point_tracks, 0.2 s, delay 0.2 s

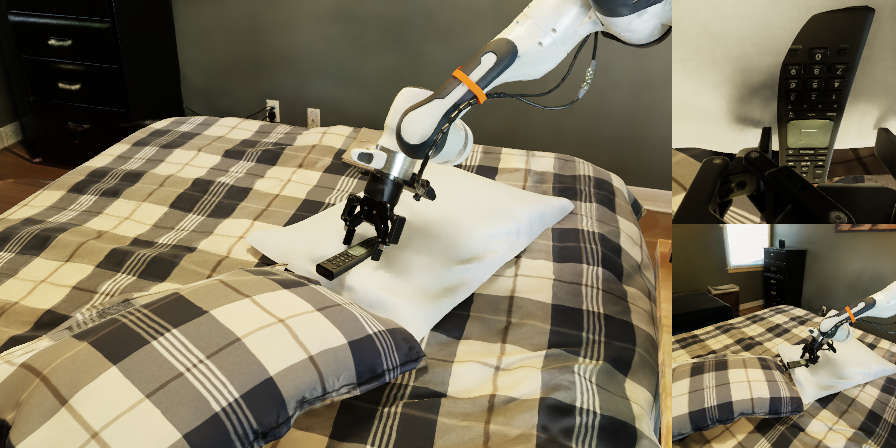R 50 57 1361, -33 93 16, 68 35 -65, 80. Camera 831, 0 -87 -49
0: (380.6, 196.8, 1.342)
1: (343.8, 242.5, 1.393)
2: (378.1, 261.1, 1.328)

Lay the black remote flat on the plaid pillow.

0: (375.6, 203.3, 1.355)
1: (340.9, 249.3, 1.403)
2: (371.5, 266.1, 1.345)
